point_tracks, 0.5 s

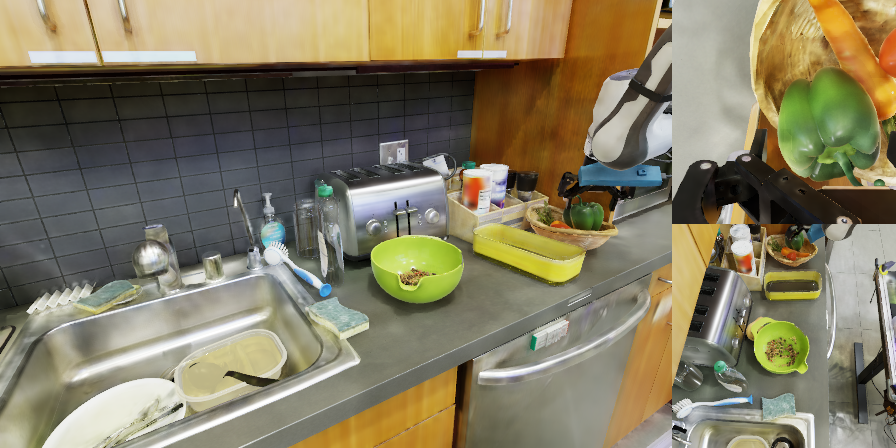R 646 -39 879, 24 73 65, -91 -7 41, 87. Camera 403, -6 -94 -34
0: (600.8, 170.0, 0.801)
1: (614.6, 209.9, 0.857)
2: (564.0, 207.7, 0.901)

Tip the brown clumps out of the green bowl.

0: (606.4, 152.7, 0.770)
1: (620.3, 195.2, 0.826)
2: (567.6, 193.7, 0.870)
